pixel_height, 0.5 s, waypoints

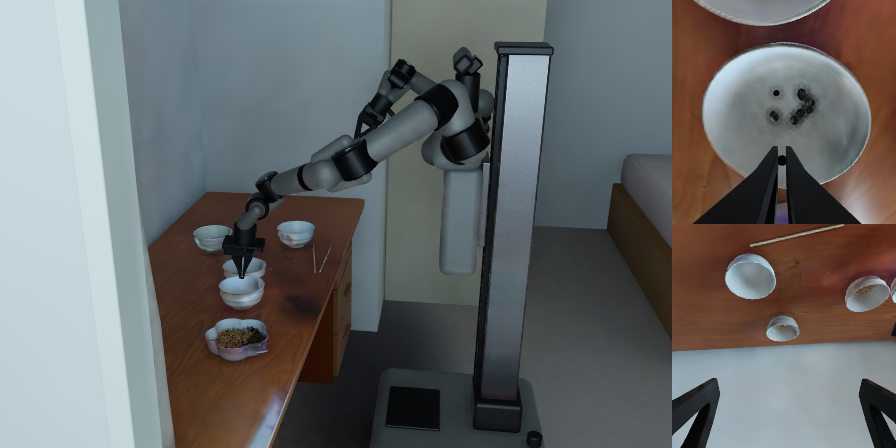R 66 475 2040, -56 83 0, -12 -8 -99, 89. L -240 754 1694, -10 99 0, 99 10 -1, 5. Camera 845, 0 34 94, 100 0 0

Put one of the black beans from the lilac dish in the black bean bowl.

L243292037499499501498
